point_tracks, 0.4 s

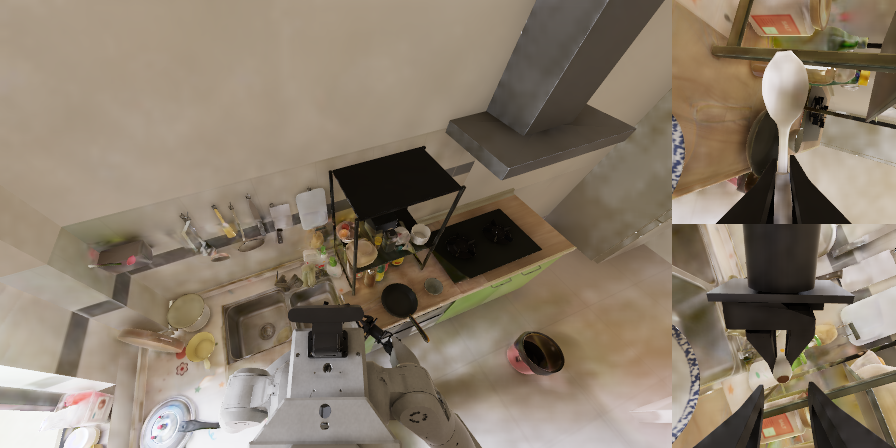R 108 478 1299, -76 -46 45, 20 -83 -51, 32. L 65 439 1354, 55 -32 77, 21 -84 -50, 9. Camera 1540, -3 -62 -79
0: (376.6, 332.5, 1.245)
1: (355.8, 320.4, 1.312)
2: (358.3, 313.9, 1.286)
10: (335.7, 319.9, 1.261)
11: (348.7, 304.3, 1.346)
12: (347.4, 308.0, 1.361)

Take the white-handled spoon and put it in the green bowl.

0: (371.2, 328.3, 1.258)
1: (350.9, 316.4, 1.326)
2: (353.4, 309.8, 1.299)
10: (335.6, 319.9, 1.261)
11: (348.5, 304.9, 1.348)
12: (347.6, 307.5, 1.358)
